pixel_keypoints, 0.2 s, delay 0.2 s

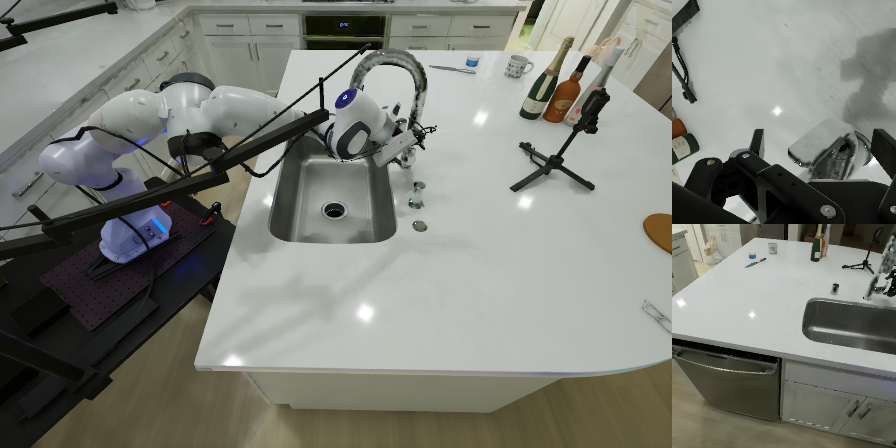R 259 -231 1019, 69 29 67, -71 46 53, 88. Camera 705, 0 -66 -75

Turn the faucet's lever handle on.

R556377507590386505562415510
